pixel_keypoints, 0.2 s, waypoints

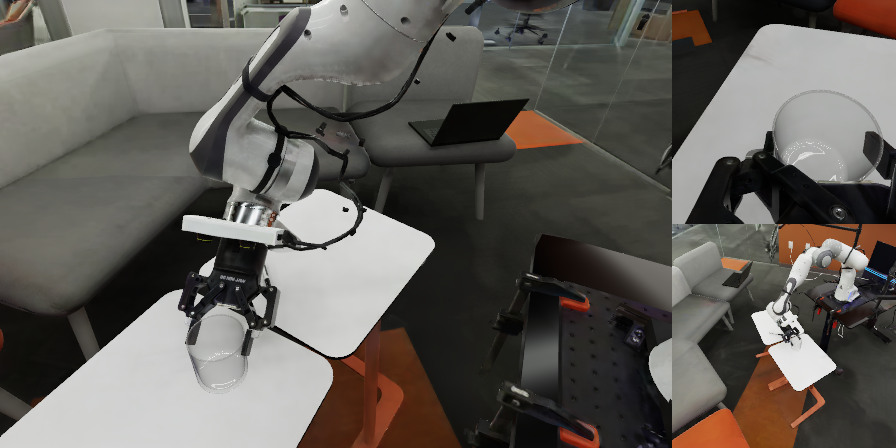R -173 183 582, -18 94 -30, -98 -14 13, 81. Camera 569, 4 -79 -61

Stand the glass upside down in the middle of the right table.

R405536469407663506370651502
